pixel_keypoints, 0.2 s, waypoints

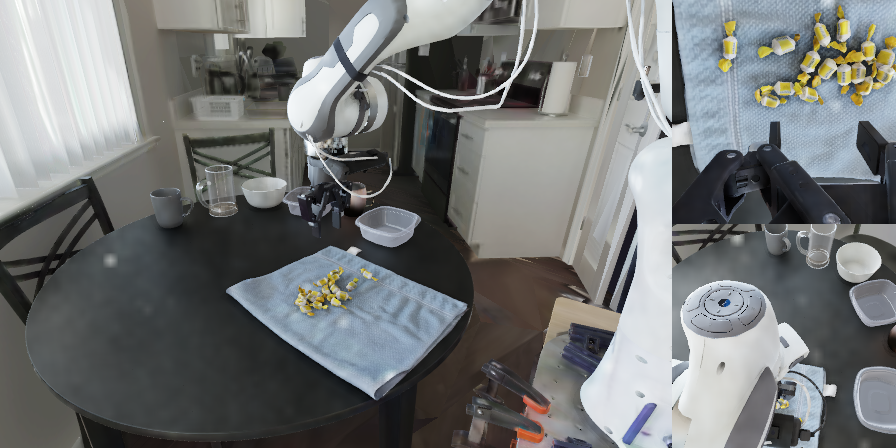R -19 10 846, 1 91 42, -69 31 -66, 59. Camera 507, 0 -91 -41

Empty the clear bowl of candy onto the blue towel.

R478449493491519490467535495
